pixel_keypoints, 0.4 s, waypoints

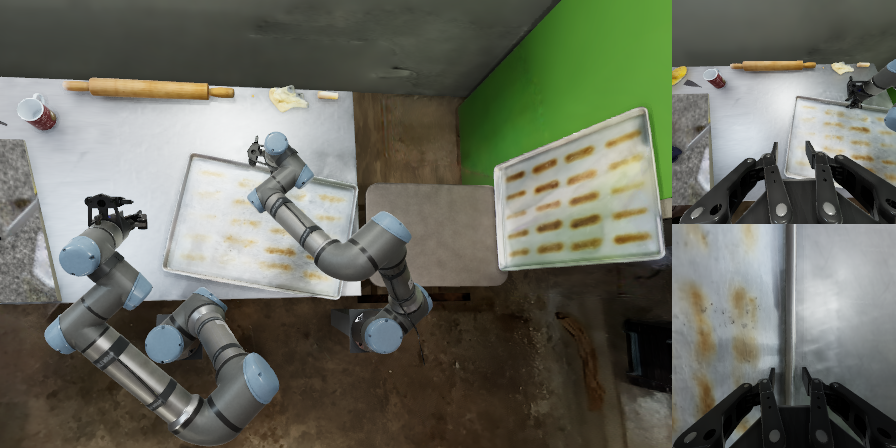R -232 -209 1639, -14 15 98, 16 -97 17, 45. L -566 -26 1166, -11 -31 94, 99 -1 12, 46. Camera 1632, 14 -15 -98

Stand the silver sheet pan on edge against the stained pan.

R440408507439436506442408507 L280507500311486501282486500
